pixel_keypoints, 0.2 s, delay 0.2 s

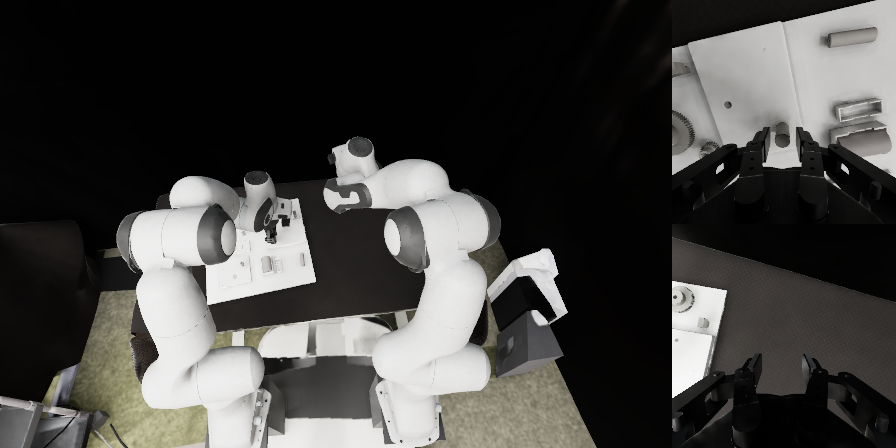R 26 -126 1295, -12 26 96, 92 -33 21, 44. L -233 45 1334, 0 56 83, 2 83 -56, 29. Camera 1194, -1 -55 -83

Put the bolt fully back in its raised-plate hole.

R512429500498453499516443501 L431484478435523477436502482
